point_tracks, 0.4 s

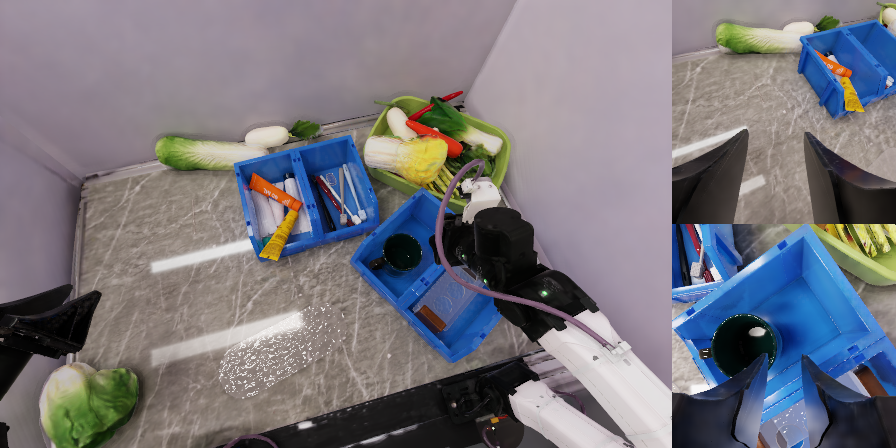R 213 26 632, -18 -44 88, 98 -12 15, 33. L -390 104 463, 19 -81 56, 98 10 -19, 50. Camera 758, 0 -40 -91
0: (475.3, 270.7, 0.527)
1: (428.8, 238.5, 0.628)
2: (453.2, 235.3, 0.636)
10: (11.4, 381.7, 0.396)
11: (93.1, 297.1, 0.456)
12: (54.7, 290.4, 0.470)

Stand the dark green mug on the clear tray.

0: (467.4, 260.9, 0.526)
1: (421.1, 236.8, 0.632)
2: (444.8, 231.8, 0.640)
10: (-17.8, 375.8, 0.387)
11: (80.1, 298.7, 0.445)
12: (42.1, 282.1, 0.456)
